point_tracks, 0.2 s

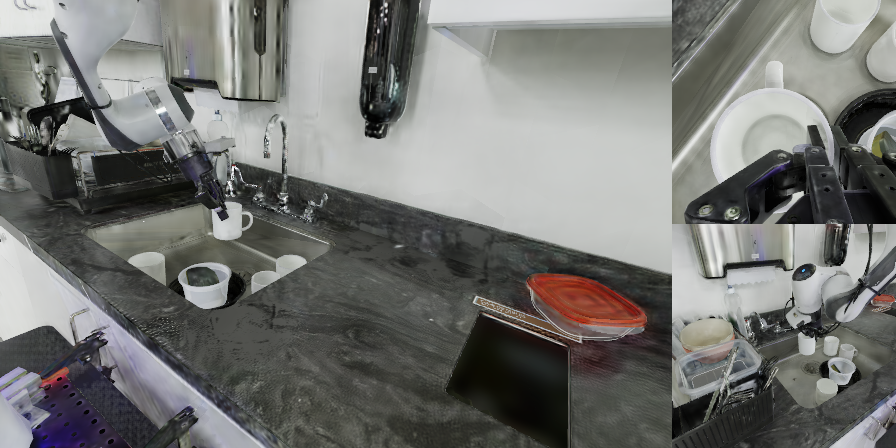R -294 -26 872, 40 86 32, 3 34 -94, 9. Camera 360, 8 -93 -37
0: (200.0, 172.7, 0.834)
1: (225.8, 212.5, 0.886)
2: (222.6, 215.8, 0.859)

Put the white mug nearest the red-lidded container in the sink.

0: (200.4, 178.9, 0.881)
1: (225.0, 216.2, 0.932)
2: (222.9, 218.7, 0.913)
